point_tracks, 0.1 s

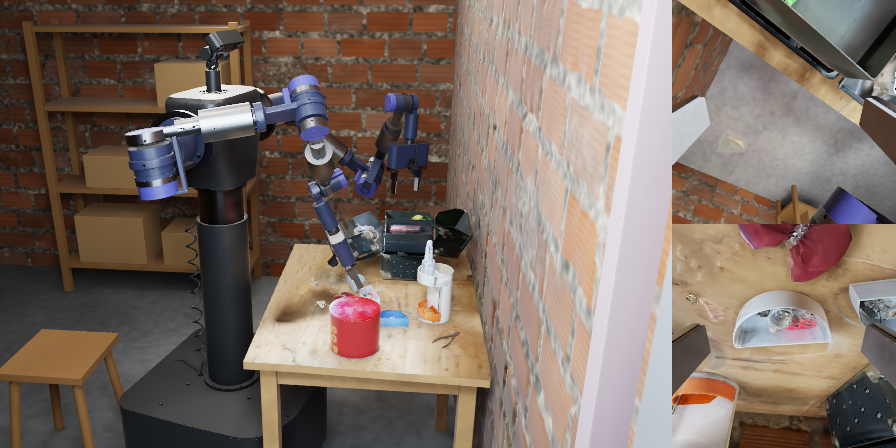R 61 164 1974, 40 83 38, -16 -35 92, 89. L 247 -126 2307, -5 93 36, -88 13 -46, 90. Camera 909, 0 -94 -34
0: (340.4, 245.5, 1.929)
1: (359.4, 285.6, 1.924)
2: (352.7, 270.4, 2.025)
10: (408.2, 156.1, 2.264)
11: (392.2, 190.3, 2.282)
12: (417.7, 187.0, 2.332)

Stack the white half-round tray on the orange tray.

0: (341.4, 249.5, 1.930)
1: (360.9, 289.3, 1.926)
2: (353.1, 274.0, 2.028)
10: (408.1, 156.1, 2.264)
11: (392.2, 190.3, 2.282)
12: (417.6, 187.0, 2.333)
